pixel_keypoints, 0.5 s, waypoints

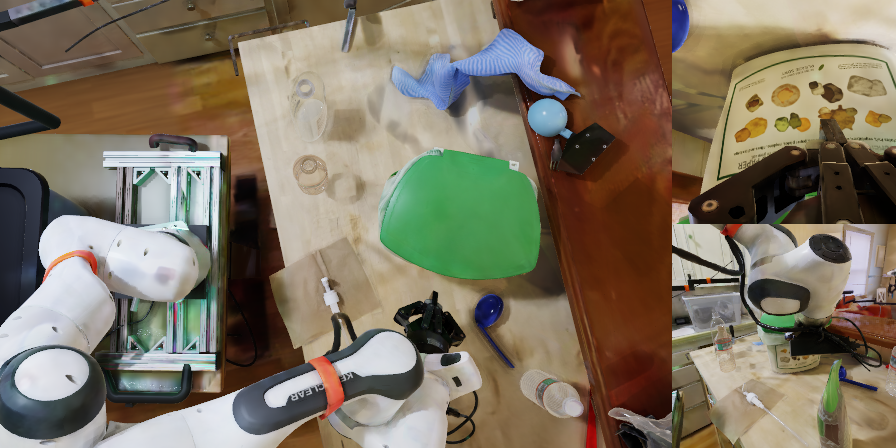R 180 139 977, 24 -56 79, -93 -38 2, 0. Camera 1139, 0 -8 -100

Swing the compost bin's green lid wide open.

R598682496613614495600605495
